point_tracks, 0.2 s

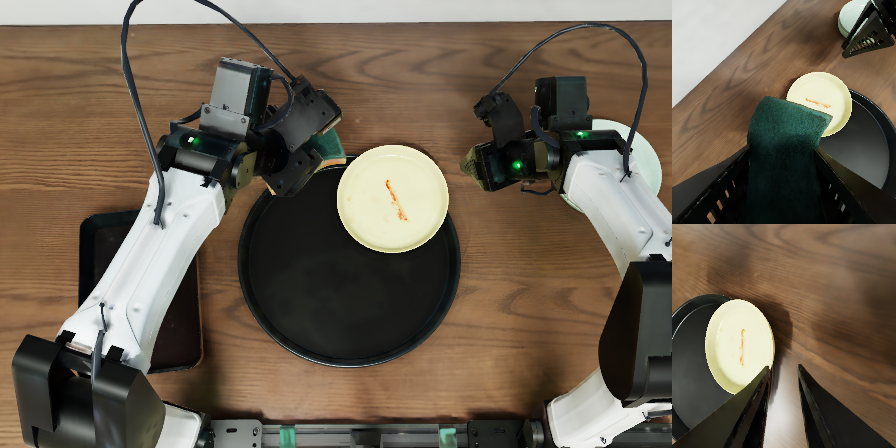R 215 -95 869, -40 -5 91, 87 -34 36, 29. L -43 -102 768, 44 -14 89, 64 74 -20, 53. Camera 894, -1 -34 -94
0: (529.2, 159.2, 0.760)
1: (461.4, 168.0, 0.860)
2: (485.9, 158.5, 0.878)
10: (255.4, 152.5, 0.662)
11: (321.6, 169.3, 0.761)
12: (288.6, 131.5, 0.776)

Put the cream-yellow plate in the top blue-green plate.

0: (506.7, 162.0, 0.760)
1: (442.8, 169.9, 0.863)
2: (468.1, 159.8, 0.879)
10: (255.3, 152.5, 0.662)
11: (312.6, 158.9, 0.765)
12: (297.5, 141.6, 0.772)
